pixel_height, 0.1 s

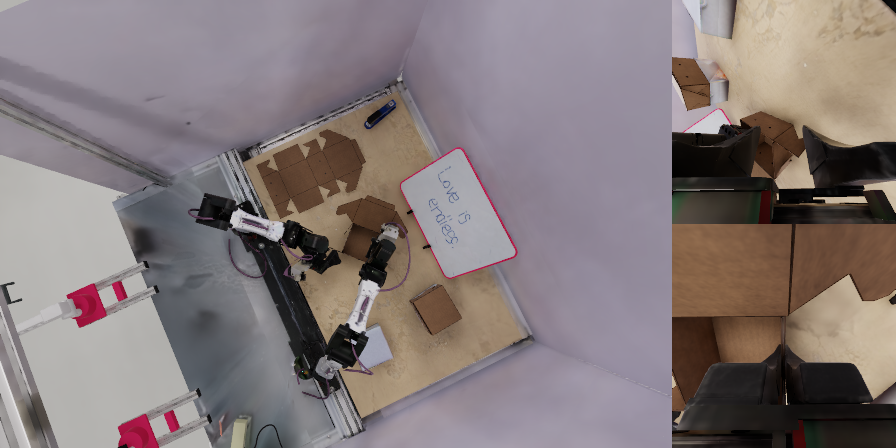R 163 1451 41, 20 82 53, 93 1 -37, 3. L -20 1407 -7, 41 71 -57, -72 64 28, 69. Camera 1490, 0 100 9, 100 0 0

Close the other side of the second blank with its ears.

R378248038500500500497 L331260083500500500501
